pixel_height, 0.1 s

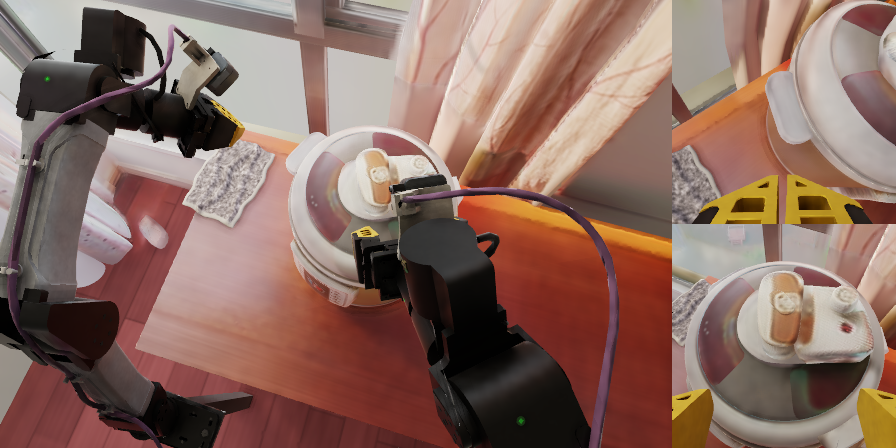R 78 472 172, -13 61 78, 99 -1 17, 70. L -150 532 355, 72 65 23, 51 -28 -81, 0. Camera 839, 0 93 35, 100 0 0

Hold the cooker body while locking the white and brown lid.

R403231372501500501500 L236128307500500500500
